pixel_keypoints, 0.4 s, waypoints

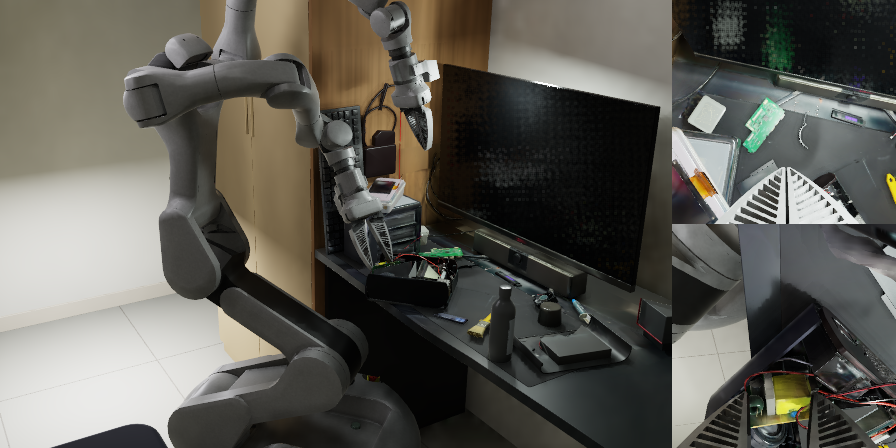R 109 92 1912, 35 94 -7, 87 -29 40, 47. L 236 -207 1966, 30 88 37, 62 12 -77, 0. Camera 818, 0 -94 -34

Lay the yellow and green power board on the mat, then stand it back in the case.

R528492501540560505548555496 L578317500593382500587381500
